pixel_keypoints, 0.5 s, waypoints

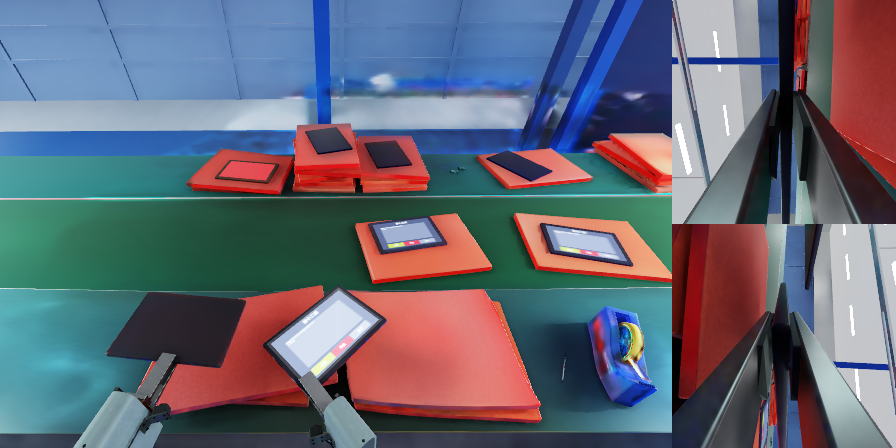R -56 325 655, -61 -45 66, -6 -80 -60, 10. L -341 280 649, 16 -63 76, 1 77 64, 9. Base. Camera 807, -1 -77 -64

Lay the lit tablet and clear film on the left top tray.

R447790565414738546411730557 L295804500335710495332702505 B500500500
